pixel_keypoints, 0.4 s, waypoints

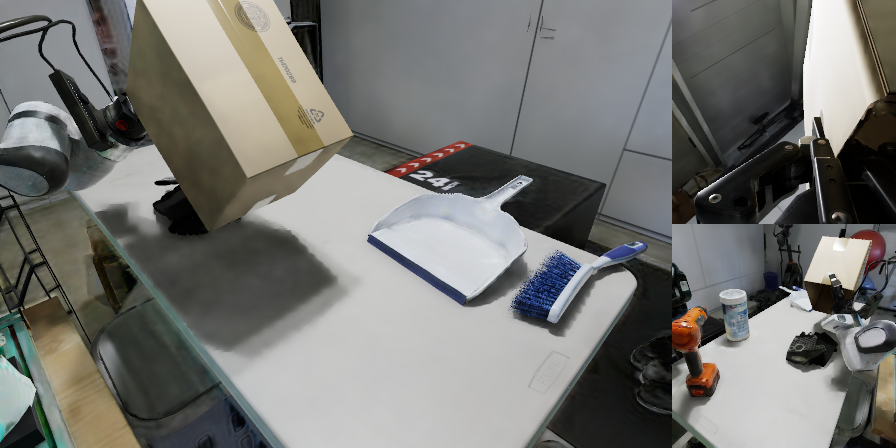R -268 -266 690, 79 -50 -36, 52 85 -6, 5. Camera 437, -3 -85 -53

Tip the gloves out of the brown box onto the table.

R301321485343254482349269484
